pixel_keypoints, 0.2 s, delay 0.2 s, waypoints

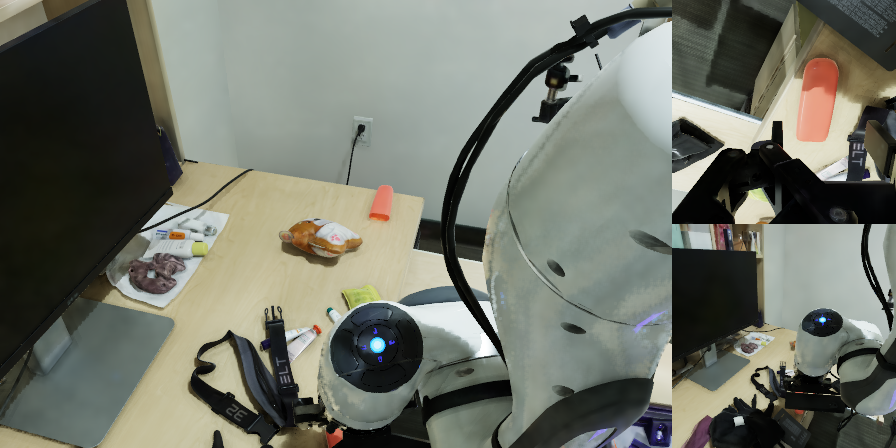R 18 245 760, -4 45 89, -99 10 -10, 63. Camera 779, 0 -77 -64

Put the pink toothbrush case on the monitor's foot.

R516760505539780504479791505
